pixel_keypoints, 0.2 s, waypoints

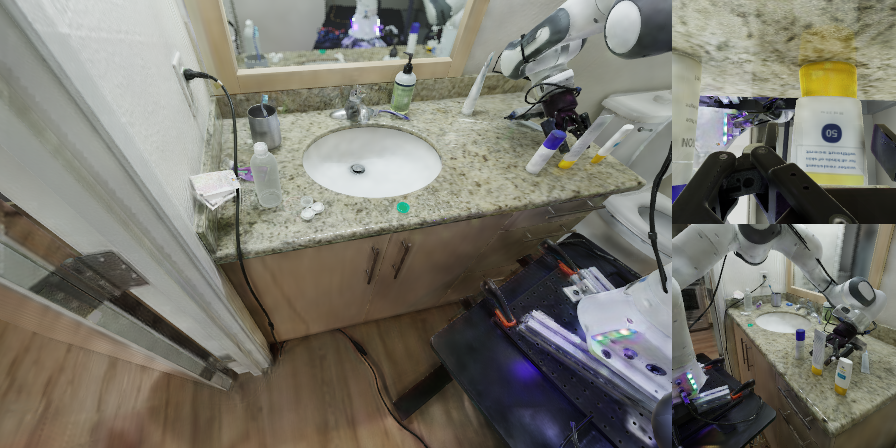R 674 -210 758, 23 97 -12, 96 -20 20, 69. Camera 495, 3 -63 -78

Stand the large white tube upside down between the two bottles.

R725327495723390493754381496
